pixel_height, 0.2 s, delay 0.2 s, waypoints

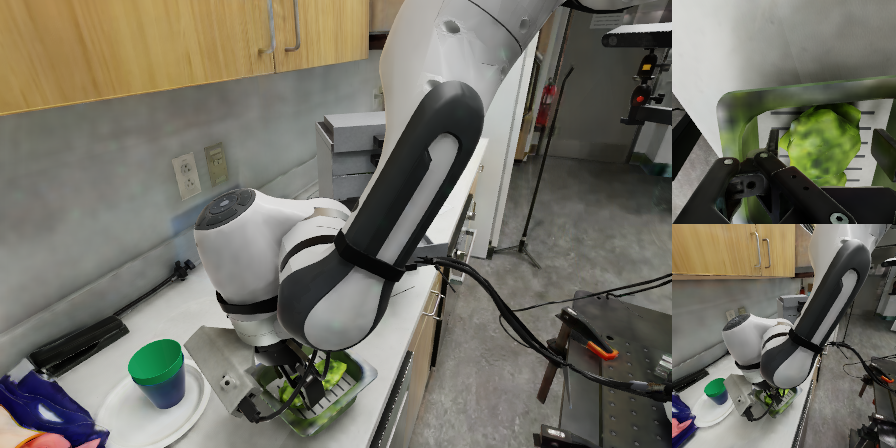R -75 489 368, 13 98 12, -67 0 75, 73. Camera 545, -1 47 88, 100 3 0

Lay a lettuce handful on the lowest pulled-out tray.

R297388057500499500478
